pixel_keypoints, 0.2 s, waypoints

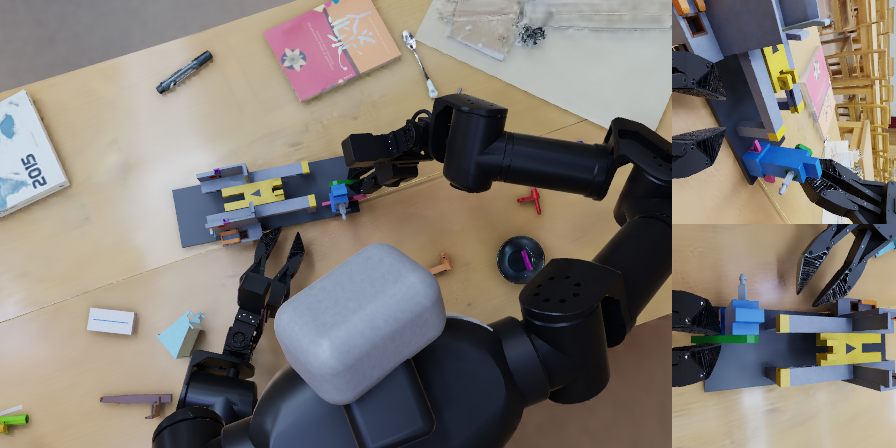R 32 -79 1355, -48 24 84, -20 -97 16, 8. L -91 20 1375, 31 -78 55, 94 33 -5, 28. Camera 1403, 0 -16 -99

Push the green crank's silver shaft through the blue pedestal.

R552408500520457499515417501 L431594499466523500440510500
